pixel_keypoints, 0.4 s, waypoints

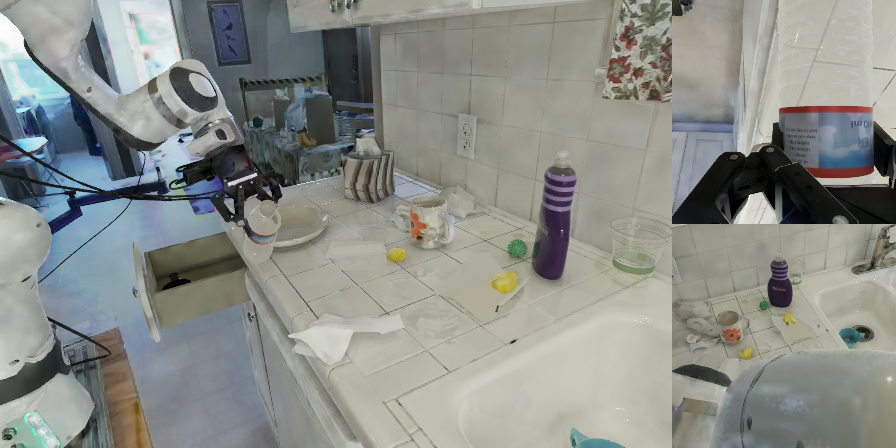R -146 5 851, 43 90 6, 77 -40 50, 60. Camera 460, -8 -91 -41

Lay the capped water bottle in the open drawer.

R360447561366526624384517595
